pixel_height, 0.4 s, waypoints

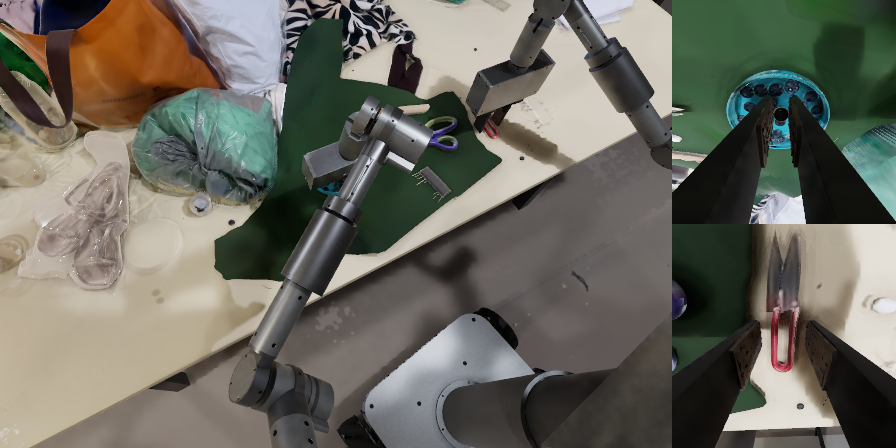R 345 733 591, 0 100 1, 91 0 41, 38. L 4 708 428, -12 96 26, -91 0 -42, 12. Base. Camera 750, 0 91 42, 100 0 0

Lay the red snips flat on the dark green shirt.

R488122016500500501484 L338177042500498499516 B500500501
